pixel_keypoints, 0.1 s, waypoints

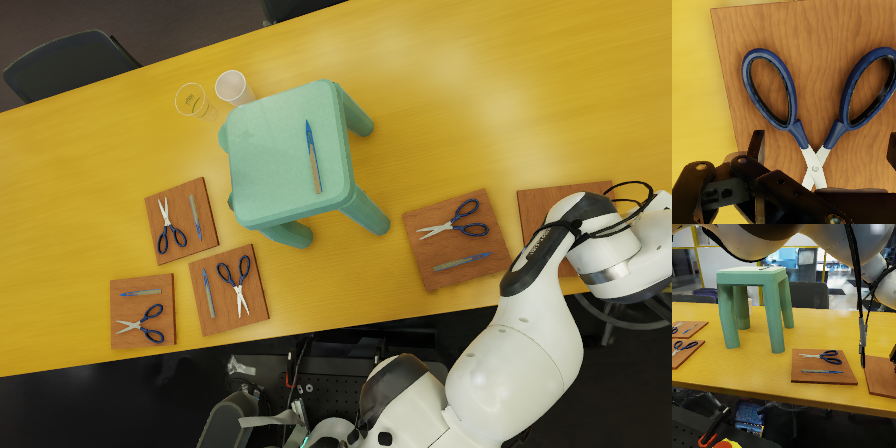R 578 25 829, 24 2 97, -97 0 24, 84. Camera 965, -22 -11 -97

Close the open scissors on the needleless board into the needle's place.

R782514509779510510729511507
